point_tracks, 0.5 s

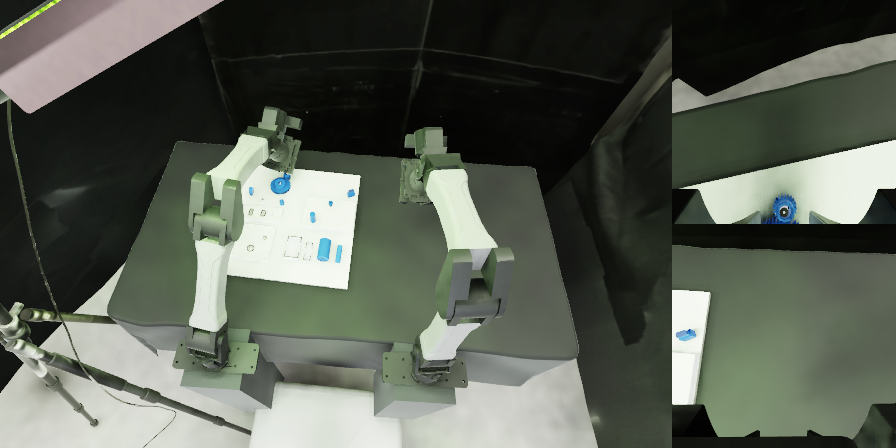R 198 -56 947, 2 2 100, 100 6 -2, 40. L -156 -162 1133, 18 -1 98, 94 29 -17, 40. Camera 932, 1 -52 -86
0: (423.6, 197.9, 0.827)
1: (401.7, 201.5, 0.948)
2: (425.0, 202.9, 0.947)
10: (271.5, 165.4, 1.015)
11: (294.2, 173.9, 1.128)
12: (276.1, 168.7, 1.138)

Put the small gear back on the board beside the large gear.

0: (423.5, 198.0, 0.827)
1: (401.7, 201.6, 0.948)
2: (424.9, 203.0, 0.947)
10: (272.3, 167.3, 1.025)
11: (294.5, 174.9, 1.138)
12: (277.2, 169.9, 1.147)
